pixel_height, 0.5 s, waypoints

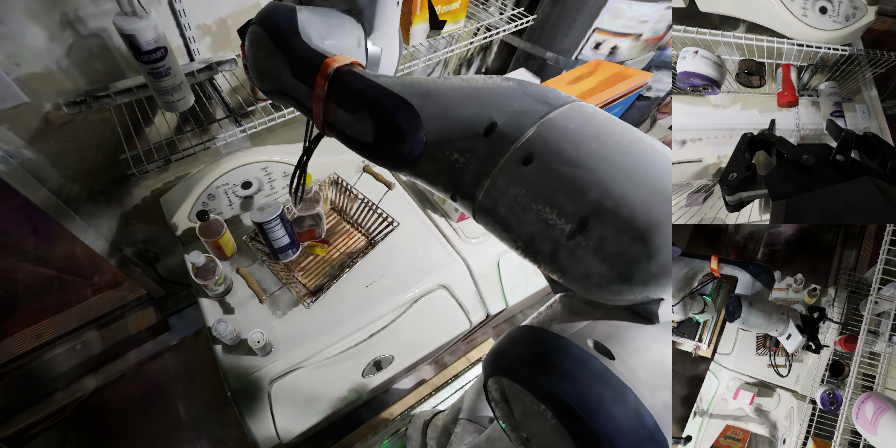R -120 317 618, -51 59 63, -79 -1 -62, 82. Camera 825, 0 84 54, 100 0 0

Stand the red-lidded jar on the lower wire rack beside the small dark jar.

done
